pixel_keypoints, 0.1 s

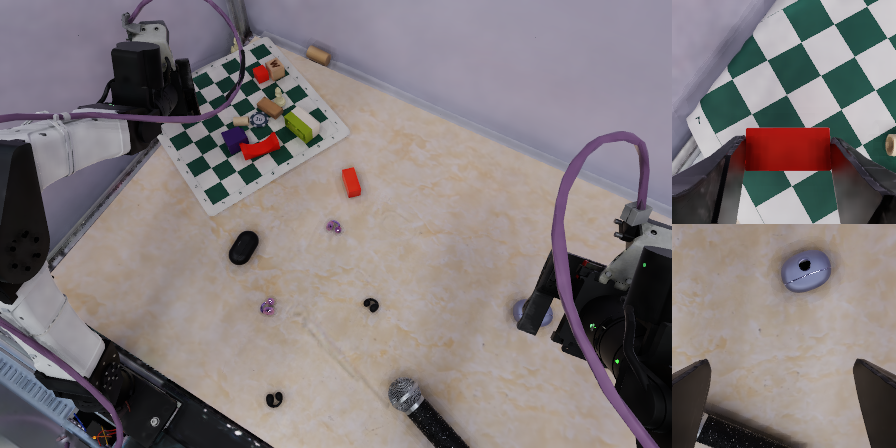R 289 116 539, 21 -19 96, 93 34 -14, 87. L -302 -236 820, -10 -54 84, 99 -10 5, 50. Camera 753, 1 -40 -92

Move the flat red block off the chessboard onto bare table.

R774728476690627480777672483 L337334463360299464344301467
